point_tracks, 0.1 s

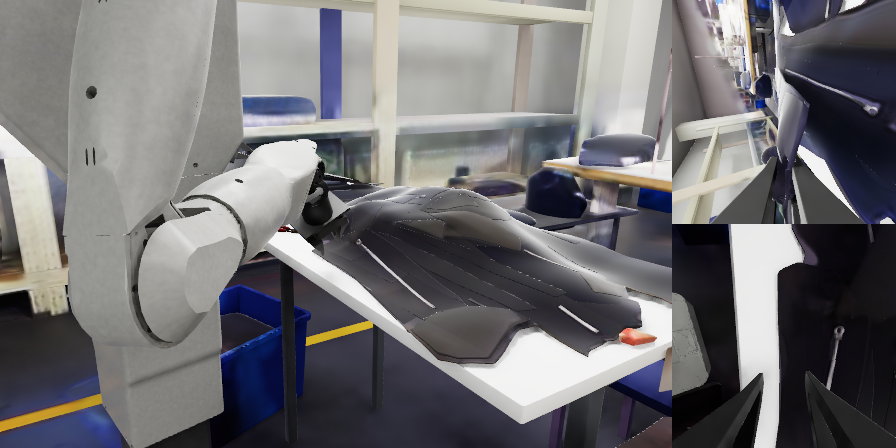R -15 39 994, 20 64 74, 78 -56 27, 39. L -253 -214 1550, 85 25 46, -33 94 10, 9. Camera 359, 0 -96 -26
0: (314.1, 203.0, 0.906)
1: (316.6, 252.1, 0.986)
2: (339.9, 235.2, 1.002)
10: (217.4, 142.5, 1.495)
11: (253.2, 159.5, 1.552)
12: (256.1, 150.5, 1.549)

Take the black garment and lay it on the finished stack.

0: (316.2, 203.1, 0.904)
1: (319.0, 252.5, 0.984)
2: (342.6, 235.1, 1.000)
10: (210.4, 148.7, 1.491)
11: (246.3, 165.6, 1.546)
12: (248.6, 159.6, 1.545)
